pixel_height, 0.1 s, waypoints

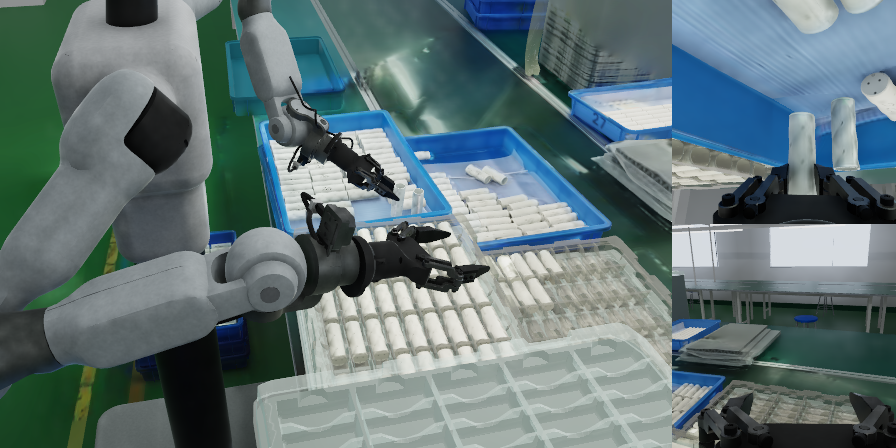R 182 546 726, 86 23 45, 46 0 -89, 89. L 137 770 1234, 82 47 -35, 38 3 93, 25. Camera 926, 0 57 82, 100 0 0

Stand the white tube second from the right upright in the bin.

L397203134499501496490
